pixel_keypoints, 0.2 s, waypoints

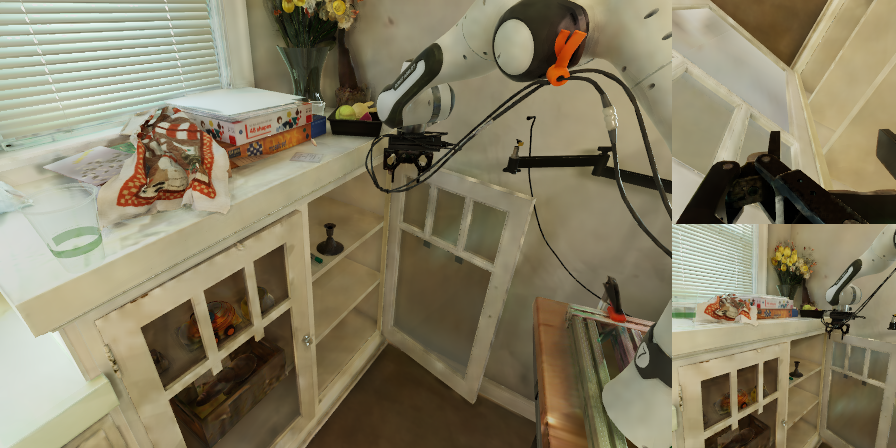R 210 -133 1107, 2 79 61, -99 -6 11, 72. Camera 720, 0 -86 -51

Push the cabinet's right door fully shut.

R580349494595410479563402509
